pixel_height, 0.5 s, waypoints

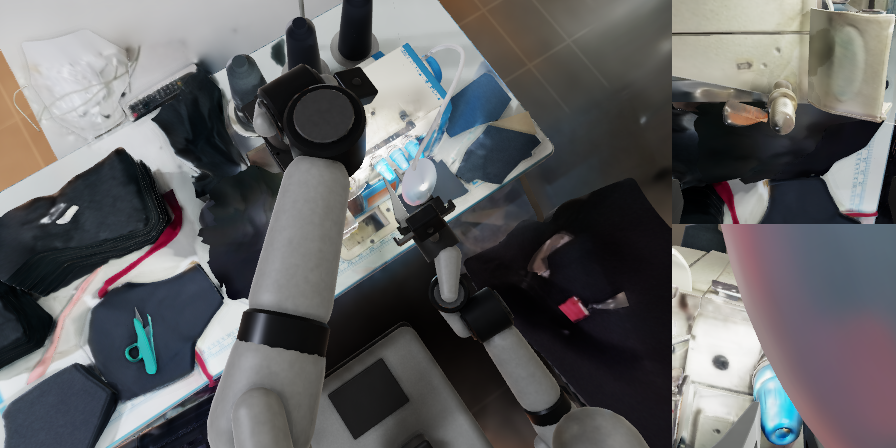R 90 660 217, -54 0 84, 81 -26 52, 18. L -53 558 218, 0 100 0, 55 0 -83, 89. Camera 842, 0 98 22, 100 0 0

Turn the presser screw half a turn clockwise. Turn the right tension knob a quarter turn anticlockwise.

R397185184500499500515 L307155262500488500478
